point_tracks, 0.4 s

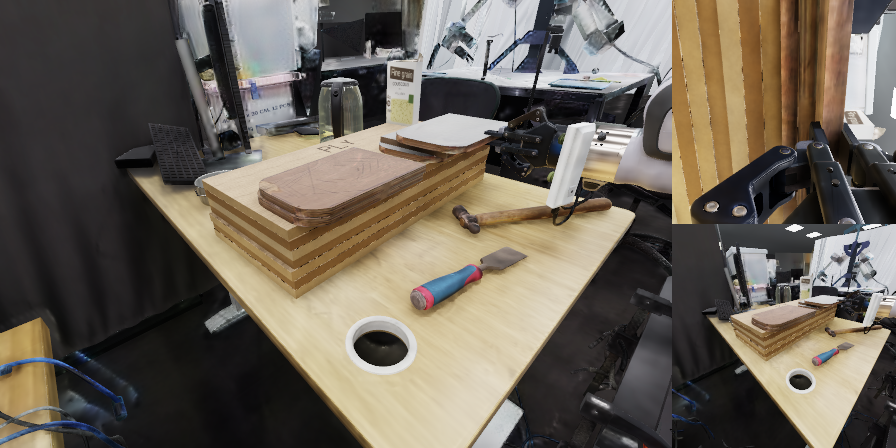R 317 -177 664, -69 -31 65, -4 -88 -47, 15. Camera 357, -4 -86 -50
0: (557.6, 147.1, 0.586)
1: (489.5, 146.3, 0.673)
2: (492.6, 129.1, 0.656)

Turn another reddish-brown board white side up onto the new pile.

0: (549.1, 145.8, 0.606)
1: (485.0, 140.0, 0.688)
2: (486.8, 130.5, 0.678)
